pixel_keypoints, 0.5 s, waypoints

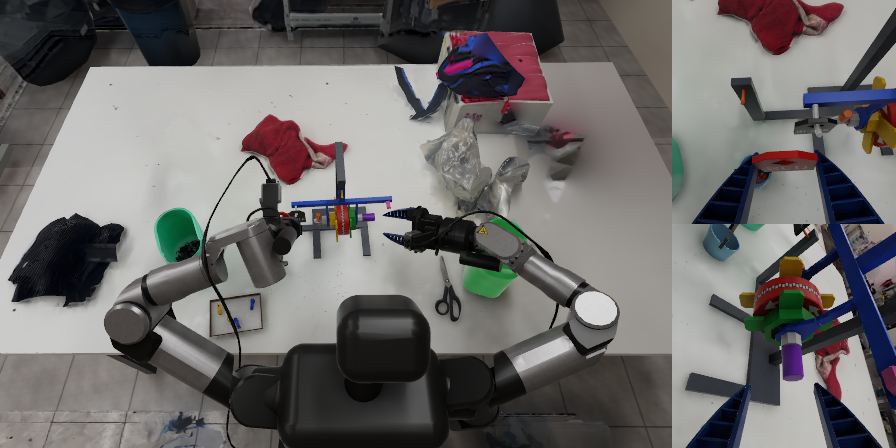R 147 2 1143, -82 -14 55, -4 -95 -30, 50. L -139 -6 1033, 3 -22 98, 100 -6 -4, 45. Camera 1157, -1 -51 -86

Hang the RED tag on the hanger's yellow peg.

R592510500552517499552485501 L495488492505477495486479493
